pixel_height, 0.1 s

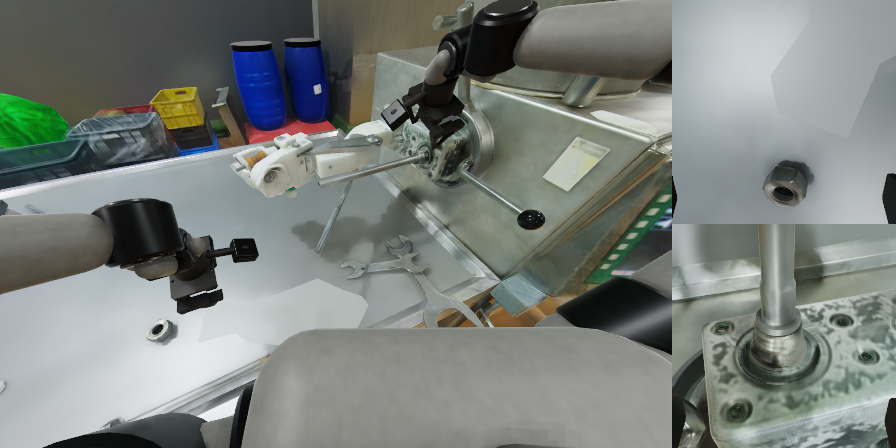R 211 211 509, 16 91 38, -37 -30 88, 89. L -269 401 218, -19 97 15, 42 22 -88, 88. Base. Camera 566, 0 72 70, 100 0 0

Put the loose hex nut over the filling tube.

R425132354500500500500 L202279164497499505502 B500500500
